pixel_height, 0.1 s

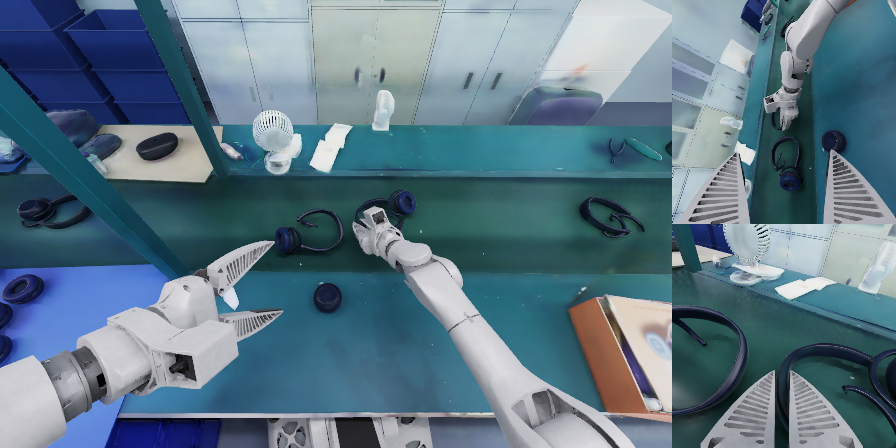R 77 714 516, -29 59 75, 90 -11 43, 15. L -110 423 191, 49 57 65, 8 72 -69, 110. Base. Camera 744, 0 81 59, 100 0 0

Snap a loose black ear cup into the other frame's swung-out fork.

R359224026500500500485 L270279321500500500502 B500500500
